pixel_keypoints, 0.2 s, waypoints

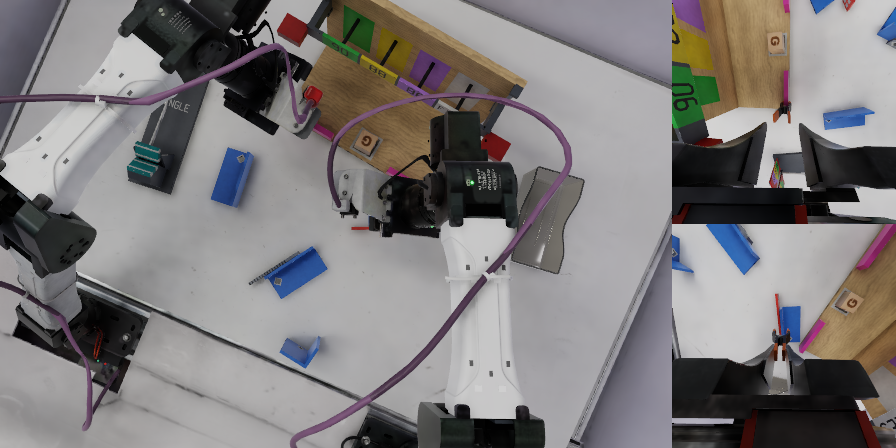R 99 -12 743, -42 8 90, 6 -99 12, 16. L -84 -189 738, 52 20 83, -51 85 11, 52. Camera 865, 0 -3 -100

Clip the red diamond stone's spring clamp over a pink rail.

R640475499581479497584461494 L387254500433340500455281500
